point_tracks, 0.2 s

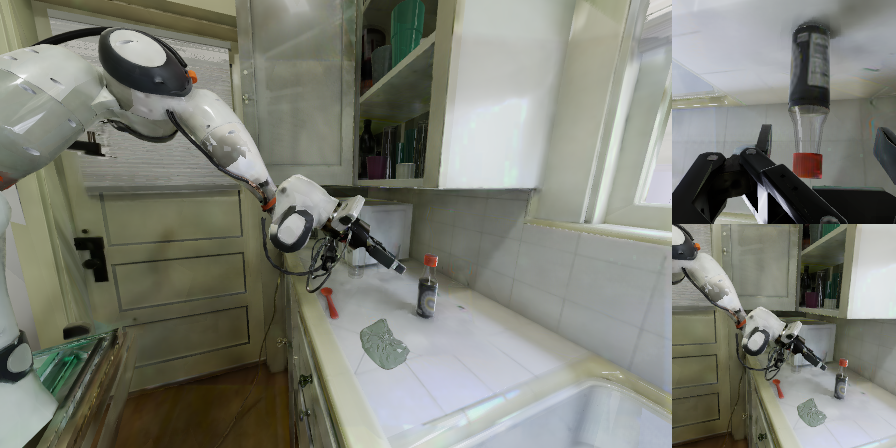R 158 104 546, 80 58 12, -1 -19 98, 76. Camera 353, 1 -98 -19
0: (360.5, 237.5, 0.532)
1: (403.4, 271.9, 0.499)
2: (392.3, 257.8, 0.594)

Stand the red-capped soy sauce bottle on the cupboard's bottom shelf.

0: (361.3, 238.3, 0.532)
1: (404.2, 272.9, 0.499)
2: (392.9, 258.6, 0.594)
